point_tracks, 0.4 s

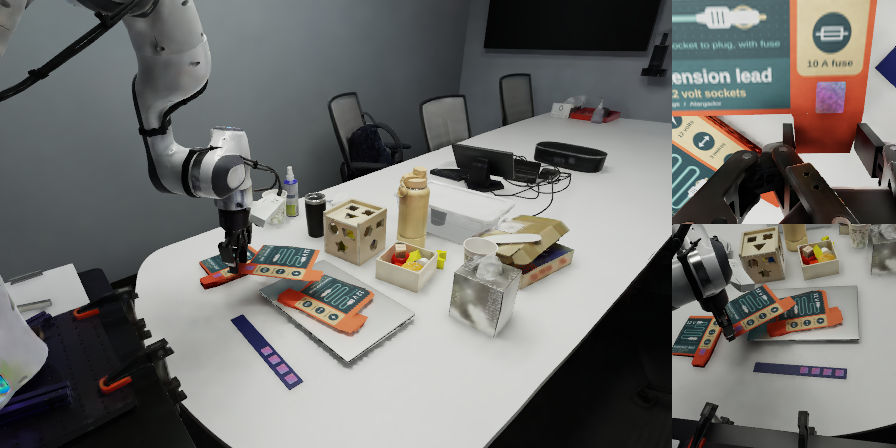R -248 103 1001, -4 90 44, -21 42 -88, 49. Camera 629, -2 -90 -44
0: (235.2, 222.1, 0.948)
1: (244.1, 257.8, 1.031)
2: (232.5, 271.6, 0.970)

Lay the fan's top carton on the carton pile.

0: (208.7, 221.3, 0.992)
1: (211.3, 259.8, 1.058)
2: (215.0, 268.9, 1.008)
